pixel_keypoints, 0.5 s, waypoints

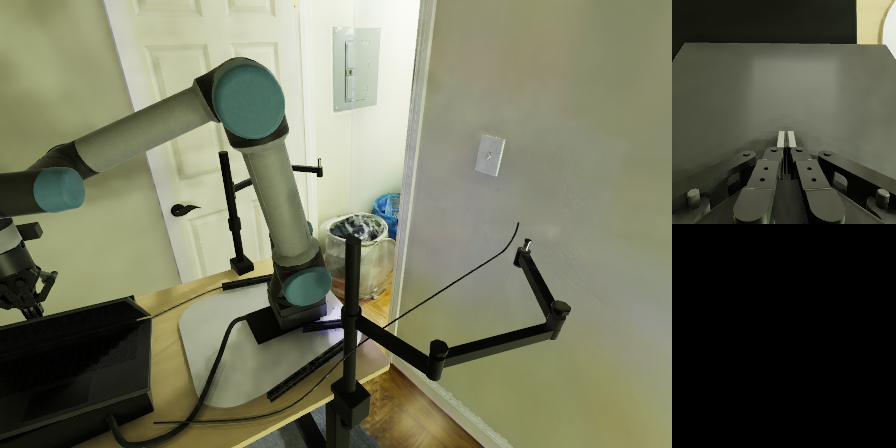R -604 175 700, 1 87 49, 91 -21 35, 1. Camera 687, 0 -87 -49

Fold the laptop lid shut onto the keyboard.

R184652488206721490216716487
